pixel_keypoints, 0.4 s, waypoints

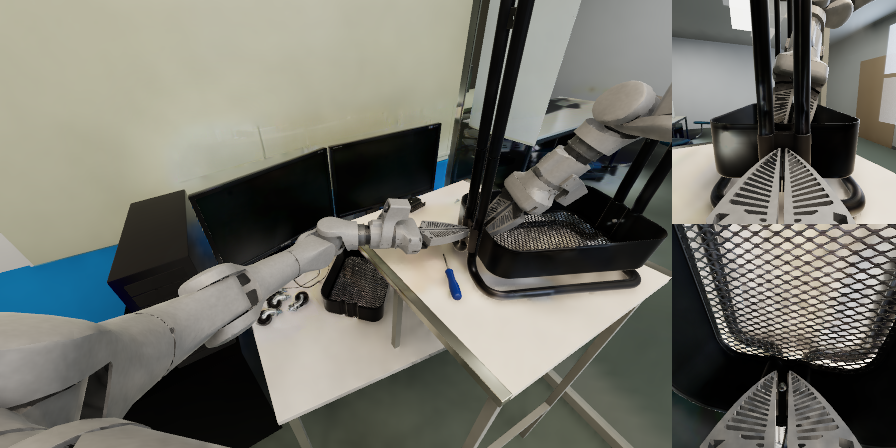R 367 17 684, -40 62 67, 3 74 -67, 12. L 321 20 689, 100 -3 0, 2 58 -81, 3. Base. Head 13 36. Camera 548, -9 -81 -58

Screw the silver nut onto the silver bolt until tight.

R689472486643502502648522502 L578513500628517495622507504 B500500500 E500500
